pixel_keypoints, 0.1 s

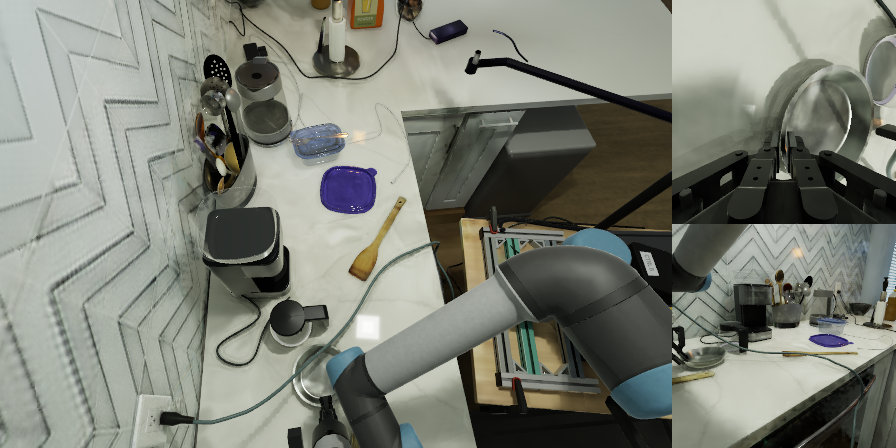R -21 416 831, -9 -6 99, -12 -99 -7, 7. Camera 962, 1 -46 -89

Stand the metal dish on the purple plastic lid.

R502834468497786473496774473
